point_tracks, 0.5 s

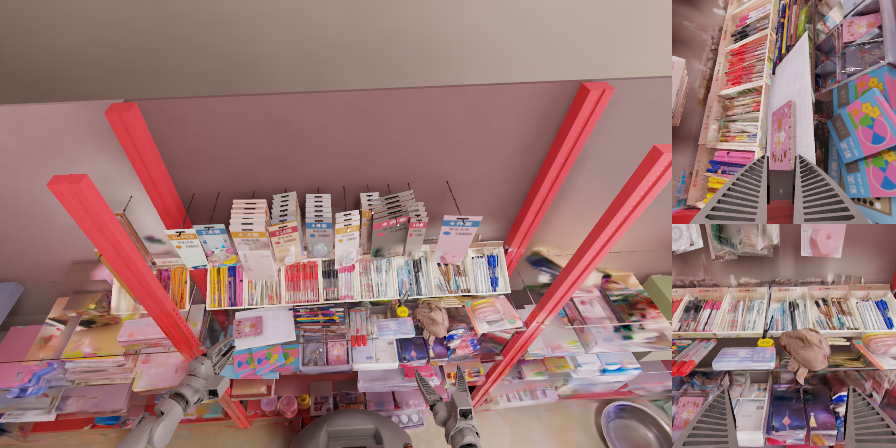R 308 446 1079, -5 -43 90, 100 -6 3, 118. L -352 402 1185, 31 -34 89, 11 94 32, 27. Camera 1421, -2 -69 -72
0: (451.1, 406.7, 0.971)
1: (414.8, 373.0, 1.077)
2: (460.0, 369.6, 1.081)
10: (207.6, 370.0, 1.079)
11: (231.6, 350.6, 1.193)
12: (228.8, 338.8, 1.178)

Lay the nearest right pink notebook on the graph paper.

10: (204.5, 372.7, 1.061)
11: (229.3, 352.8, 1.175)
12: (226.2, 340.6, 1.160)
